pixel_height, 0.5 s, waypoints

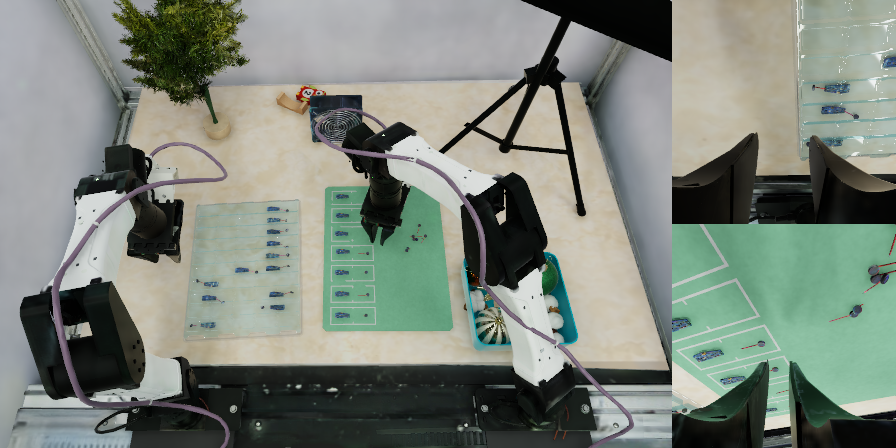R 64 908 478, 5 100 2, 94 -4 -34, 14. L -335 847 413, 1 97 24, 100 -1 -1, 40. Camera 959, -2 87 49, 100 2 0

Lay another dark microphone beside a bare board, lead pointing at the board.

R421210055501463503499 L166254112500500500499
